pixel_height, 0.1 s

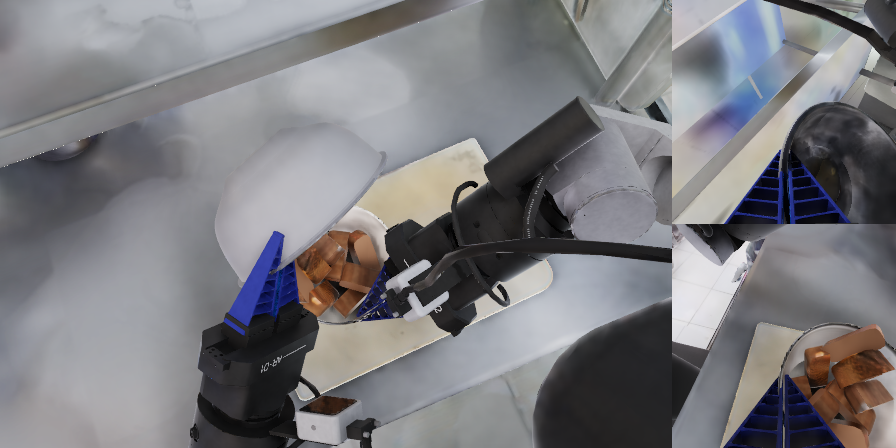R 32 690 144, -69 64 -34, -56 -17 81, 4. L -44 490 160, 27 -64 72, 56 71 43, 7. Camera 777, 0 94 34, 100 0 0

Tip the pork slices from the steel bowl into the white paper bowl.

R365314086500500500497 L242233305494500491493
